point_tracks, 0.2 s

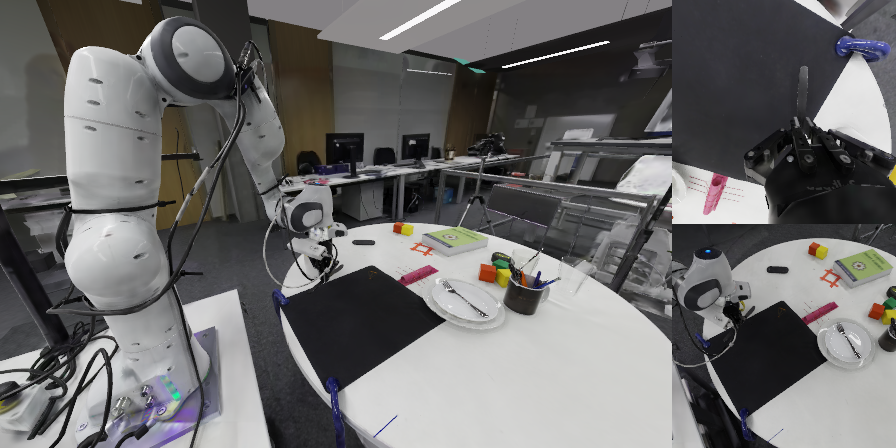R -43 194 820, 4 93 36, -80 -19 57, 14. Camera 538, -3 -93 -37
0: (322.2, 248.0, 0.776)
1: (327.8, 279.1, 0.810)
2: (320.6, 276.1, 0.829)

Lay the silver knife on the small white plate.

0: (321.4, 246.3, 0.773)
1: (325.4, 276.8, 0.811)
2: (321.1, 275.0, 0.823)
